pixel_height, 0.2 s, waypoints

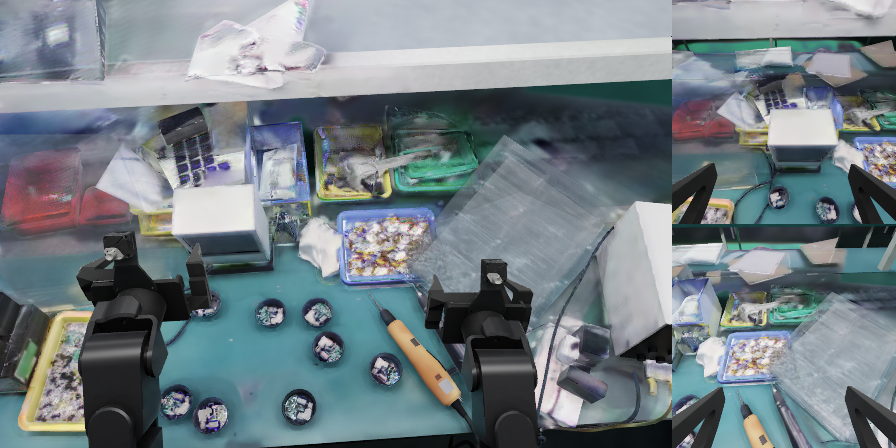R 194 648 315, 1 42 91, 100 -2 0, 92. L -236 566 316, -7 35 94, 100 1 7, 99. Camera 940, 0 84 54, 100 0 0

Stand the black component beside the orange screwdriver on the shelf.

R420336191488505502499
